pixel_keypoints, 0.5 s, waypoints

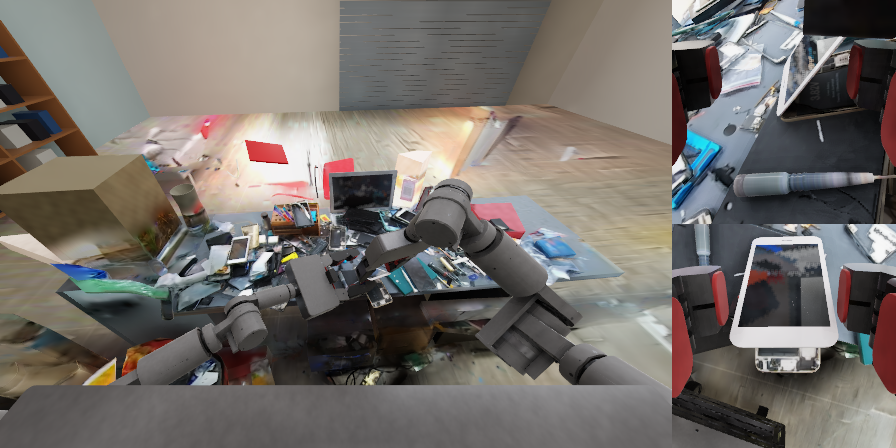R 137 163 793, -15 48 87, 94 -21 28, 100. L 96 171 855, 75 -7 66, 39 85 -35, 106. Base. Camera 756, 0 -75 -66

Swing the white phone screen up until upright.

R551555480521579482555563488 L502579500533593502519545501 B500500500
